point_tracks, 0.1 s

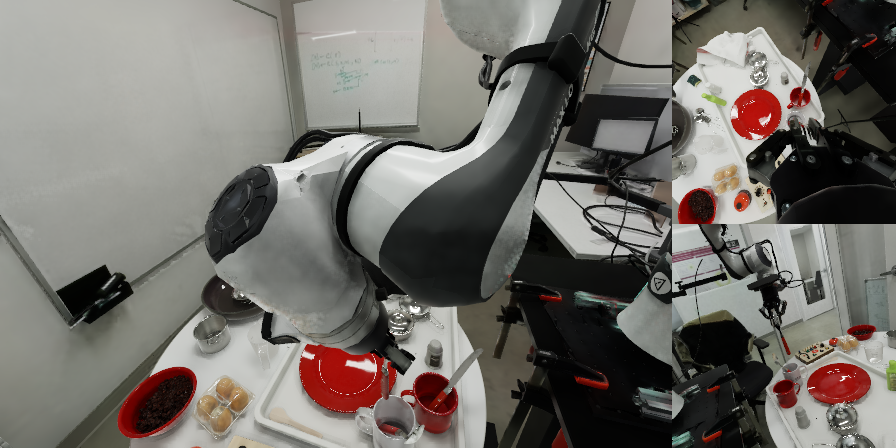R 78 190 411, 42 59 69, 63 36 -69, 24. Camera 669, -8 -89 -44
0: (358.2, 322.3, 0.328)
1: (376.2, 339.0, 0.427)
2: (398.2, 358.5, 0.396)

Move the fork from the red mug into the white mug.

0: (351.5, 335.8, 0.339)
1: (381.2, 354.5, 0.425)
2: (390.5, 363.6, 0.411)
